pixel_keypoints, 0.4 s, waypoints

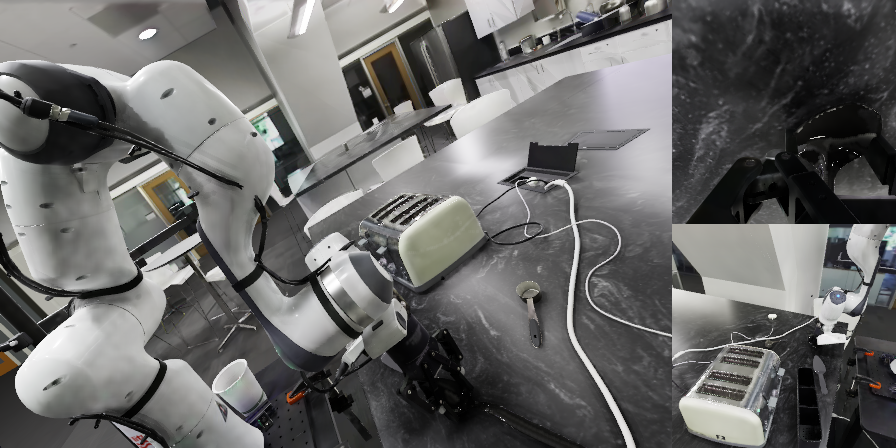R 203 292 541, 66 75 1, 63 -56 54, 53. Camera 512, -48 -82 -30

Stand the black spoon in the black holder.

R572678504615770525623745485
